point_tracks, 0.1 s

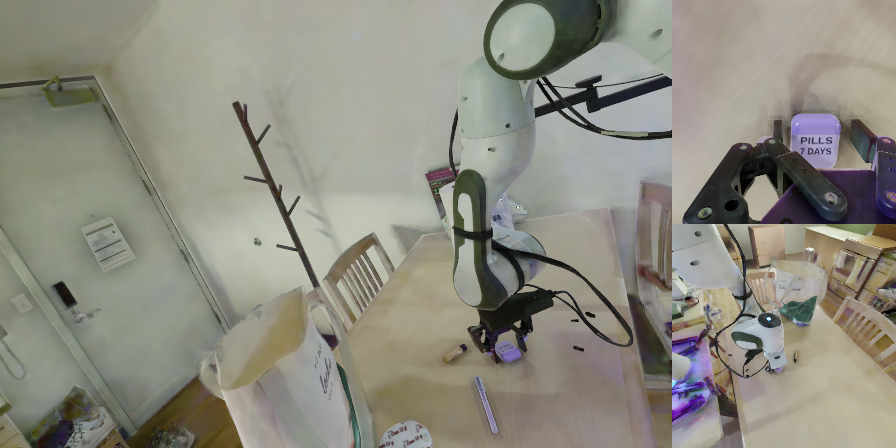R 404 302 796, 37 90 23, -92 39 -2, 66. Camera 623, -37 -90 -24
0: (495.2, 310.0, 0.768)
1: (525.6, 345.9, 0.797)
2: (492.0, 360.4, 0.796)

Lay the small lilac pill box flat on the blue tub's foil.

0: (495.2, 310.0, 0.768)
1: (517.9, 349.2, 0.797)
2: (499.8, 357.0, 0.796)
